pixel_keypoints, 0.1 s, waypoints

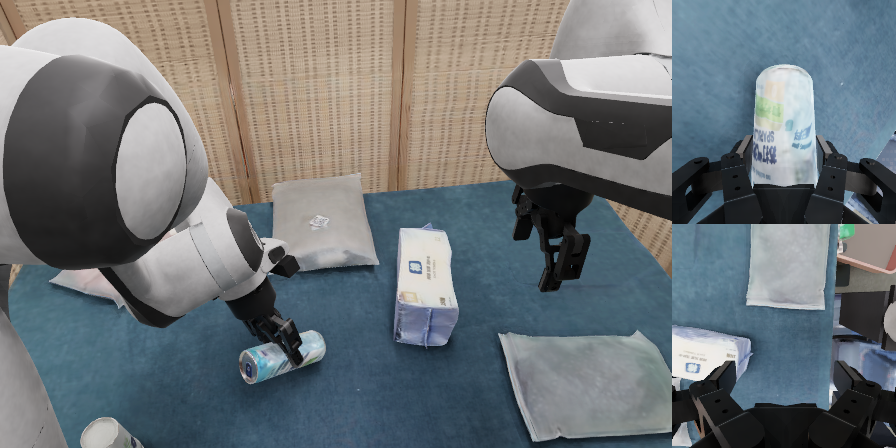R 254 45 626, 4 75 66, 8 66 -75, 85. L -88 217 825, 37 82 44, 67 9 -73, 52. Camera 771, -3 -75 -66

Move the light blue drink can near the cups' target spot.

L442603481487696466456700440
